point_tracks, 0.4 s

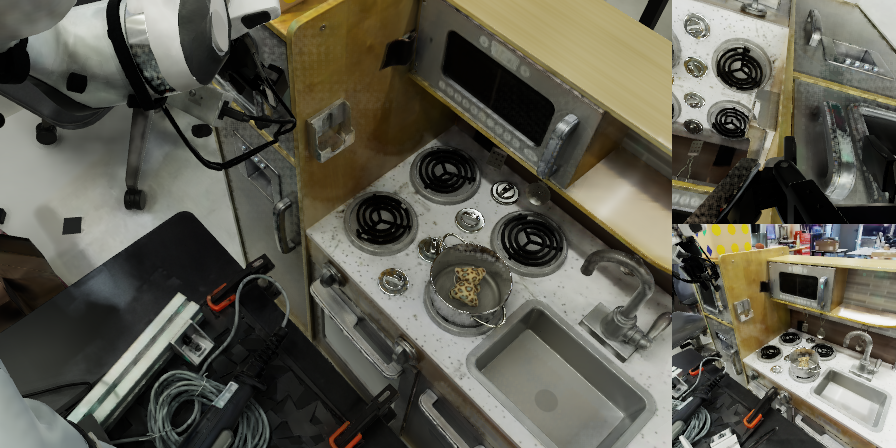R -106 -176 904, 22 30 93, -84 -43 34, 49. Camera 1084, 0 -54 -84
0: (223.6, 45.1, 0.793)
1: (278.0, 103.1, 0.893)
2: (237.1, 84.3, 0.916)

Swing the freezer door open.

0: (202.4, 35.4, 0.799)
1: (265.3, 92.5, 0.894)
2: (234.4, 64.8, 0.922)
